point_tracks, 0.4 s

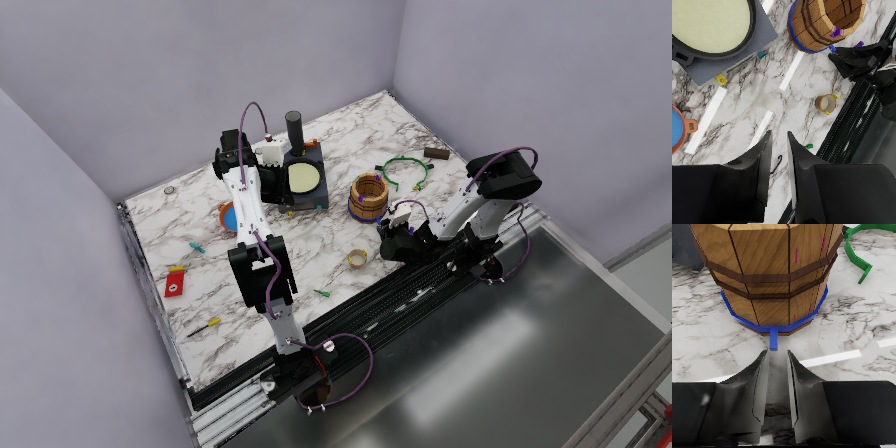R 149 6 1077, -39 -58 71, 91 -36 21, 21. L -125 -67 904, 51 1 86, 85 14 -51, 17. Camera 940, 0 -53 -85
0: (403.4, 249.9, 0.992)
1: (377.4, 228.3, 1.073)
2: (388.8, 223.6, 1.082)
10: (256.7, 195.0, 0.801)
11: (294.3, 199.4, 0.895)
12: (283.6, 198.1, 0.914)

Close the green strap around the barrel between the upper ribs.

0: (406.1, 254.3, 0.970)
1: (379.5, 230.8, 1.048)
2: (391.3, 226.2, 1.057)
10: (256.7, 195.1, 0.801)
11: (294.5, 199.5, 0.895)
12: (283.5, 198.1, 0.914)
